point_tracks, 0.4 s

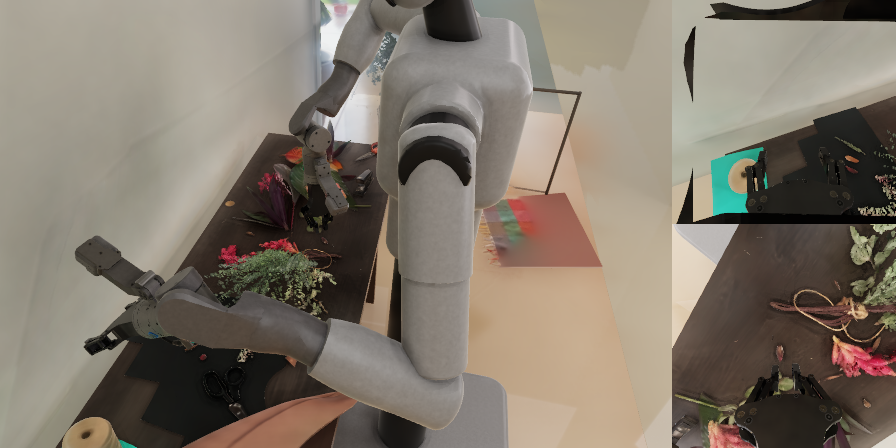R -40 9 1281, 5 84 54, -88 29 -37, 19. L -354 161 789, -70 23 68, 48 -55 68, 72. Camera 848, 0 -78 -62
0: (317.4, 186.3, 1.216)
1: (327.2, 225.2, 1.288)
2: (313.8, 229.7, 1.274)
10: (145.5, 318.2, 0.708)
11: (134.5, 306.5, 0.821)
12: (88.5, 346.9, 0.758)

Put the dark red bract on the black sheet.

0: (318.6, 190.2, 1.224)
1: (328.5, 228.3, 1.297)
2: (314.8, 233.0, 1.282)
